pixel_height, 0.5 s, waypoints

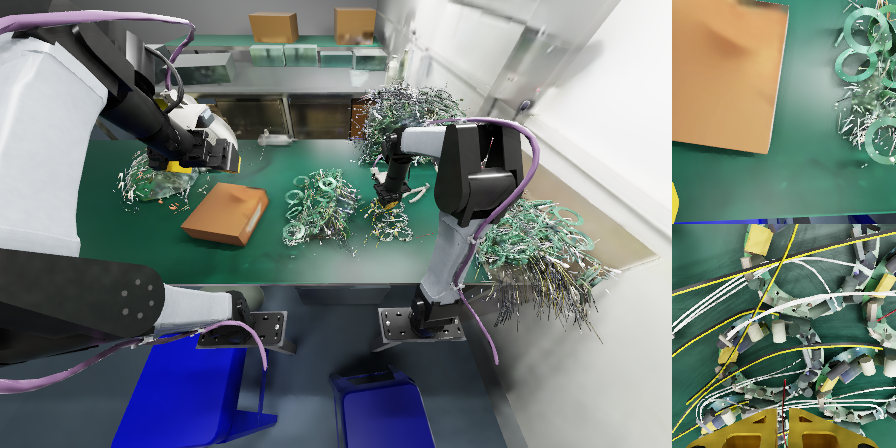R 182 488 452, 0 100 -2, 94 1 33, 1. L -275 255 348, 2 90 44, 100 -1 -1, 93. Camera 552, 1 80 61, 100 -1 0

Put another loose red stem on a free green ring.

R385205071500496500499 L210168297
